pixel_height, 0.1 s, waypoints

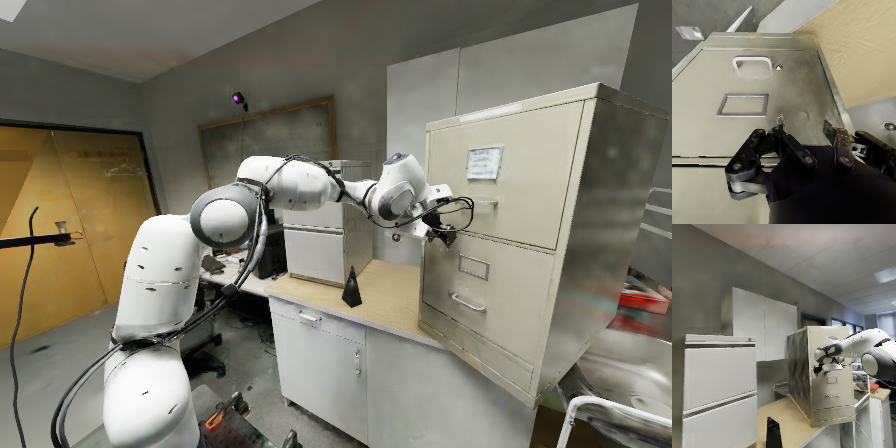R 336 257 709, 52 81 29, -48 0 88, 65. Camera 639, -1 24 97, 100 5 0

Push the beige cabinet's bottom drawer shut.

R446241385502500497500
